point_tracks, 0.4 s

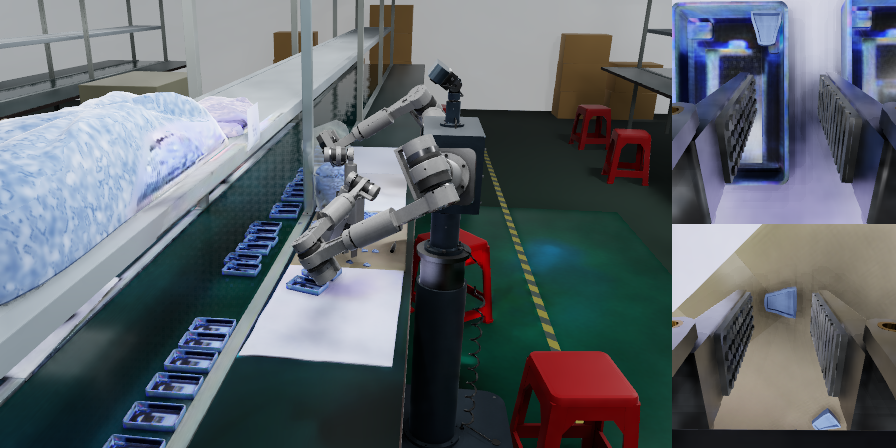R 45 88 2056, 0 94 34, -67 -25 70, 30. L -65 139 1899, -34 81 48, 44 -31 84, 32. Camera 831, 0 -94 -34
0: (350.1, 216.5, 2.015)
1: (355.0, 253.0, 2.038)
2: (344.5, 248.7, 2.073)
10: (327.7, 238.2, 1.842)
11: (318.7, 266.7, 1.921)
12: (310.6, 273.0, 1.877)

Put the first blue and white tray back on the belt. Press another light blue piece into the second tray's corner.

0: (351.0, 223.6, 2.024)
1: (356.0, 260.0, 2.047)
2: (345.2, 255.4, 2.083)
10: (327.5, 238.2, 1.842)
11: (318.6, 266.6, 1.921)
12: (310.3, 273.1, 1.876)
